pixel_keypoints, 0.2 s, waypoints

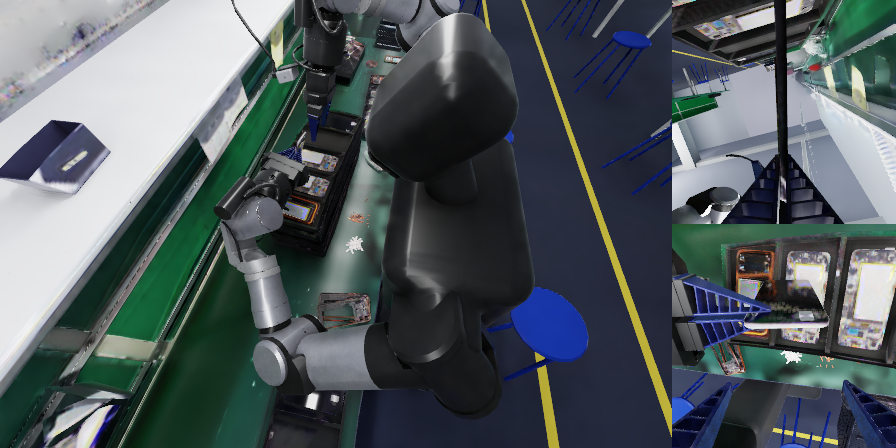R -47 -247 677, -20 68 71, 21 -68 70, 91. L -107 -202 705, 22 -68 70, -92 -38 -7, 7. Camera 884, 0 -52 -86

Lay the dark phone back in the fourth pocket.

R492289500478376495489348504 L445425501458389503464392500
